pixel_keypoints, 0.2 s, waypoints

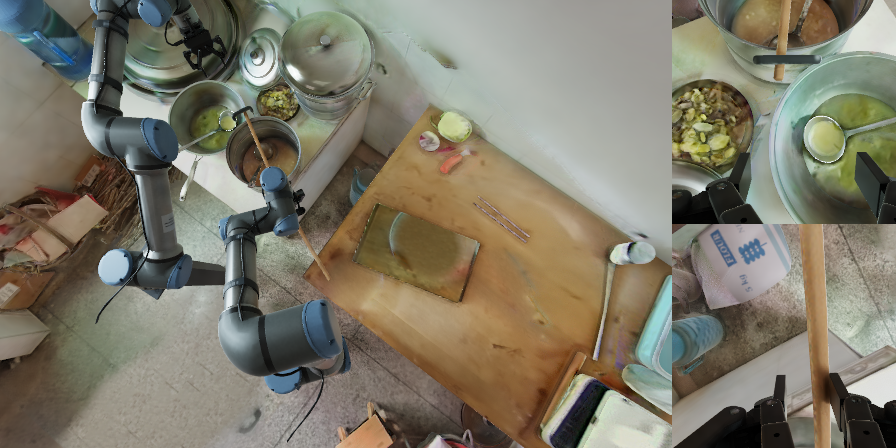R -171 -64 1260, 3 22 98, -89 46 -7, 32. L -441 -562 1240, 24 56 79, -87 48 -8, 72. Camera 1295, 0 -17 -99

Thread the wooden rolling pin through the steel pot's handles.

R446452503454464502449468504 L368224516375278518394264518
